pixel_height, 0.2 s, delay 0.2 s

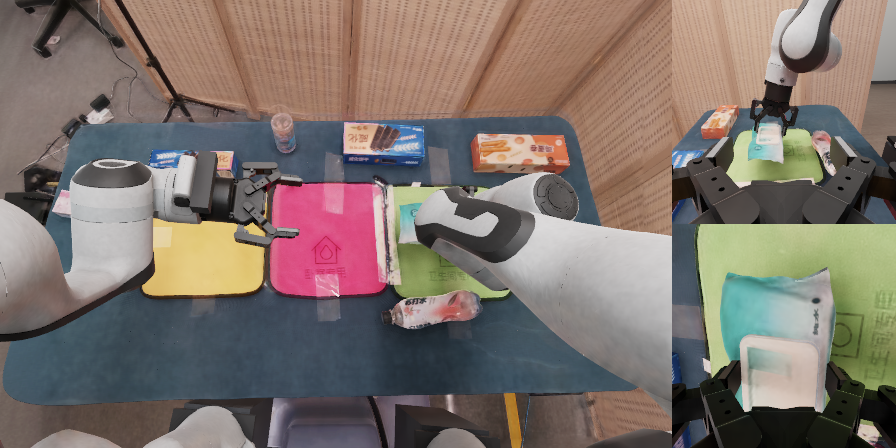R 271 751 272, -8 97 23, 1 23 -97, 70. L -62 570 238, 98 18 -2, -2 2 -100, 85. Camera 838, 1 94 34, 100 -1 0

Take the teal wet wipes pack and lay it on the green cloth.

R461233049499502496460 L295205257498497500499
